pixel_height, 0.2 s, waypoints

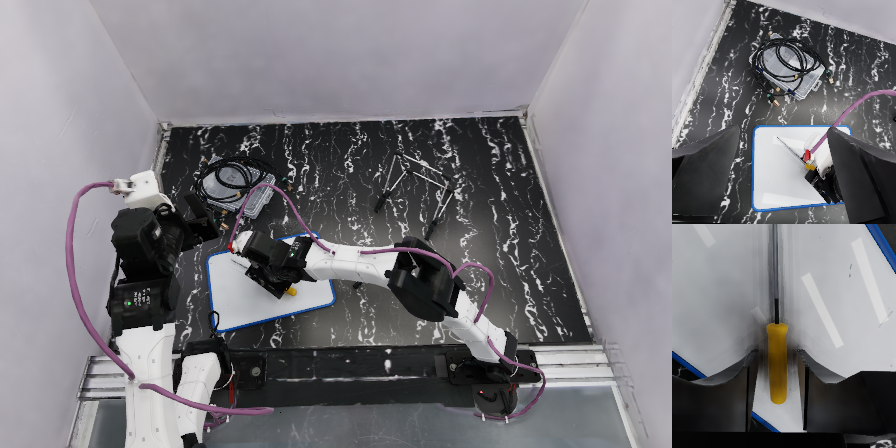R -163 947 383, -44 86 25, 48 -1 88, 36. L -304 679 408, -12 37 92, 96 -18 20, 88. Camera 968, -2 87 50, 100 2 0

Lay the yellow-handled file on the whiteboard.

R276278052498499499499 L185218289500500500500
